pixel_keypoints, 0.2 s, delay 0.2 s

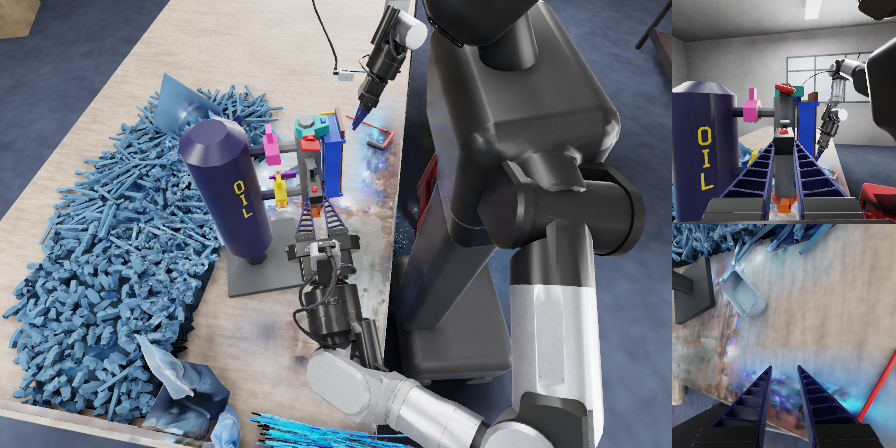R 54 -293 1111, -47 71 52, 4 -57 82, 34. L -35 -46 651, -16 -97 20, 99 -14 9, 24. Camera 887, 0 -53 -85

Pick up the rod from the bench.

R541303511526363531529354520 L491563500485459498474462501
